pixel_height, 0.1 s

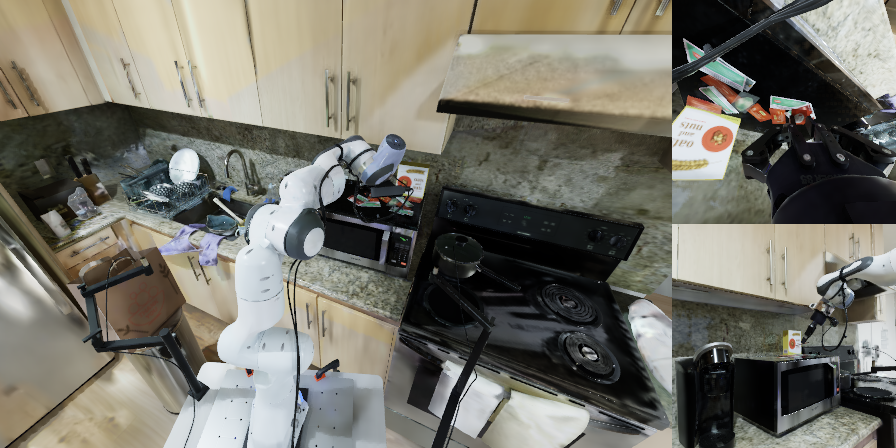R 150 581 1054, -11 84 54, -98 -1 -19, 25. Camera 956, 0 57 82, 100 0 0

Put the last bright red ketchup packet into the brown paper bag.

R346196367490502499475
